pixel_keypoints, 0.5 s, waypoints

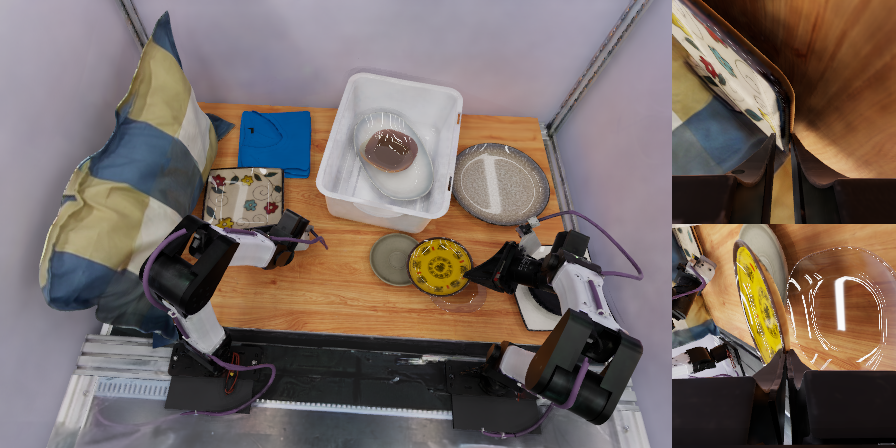R 308 113 921, -65 -15 75, 58 54 61, 3. L -230 25 1046, -42 -24 88, 4 96 28, 10. Camera 959, 1 -47 -88

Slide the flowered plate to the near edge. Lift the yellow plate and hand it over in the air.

R687595499633572500636577496 L423541490413524491412514494
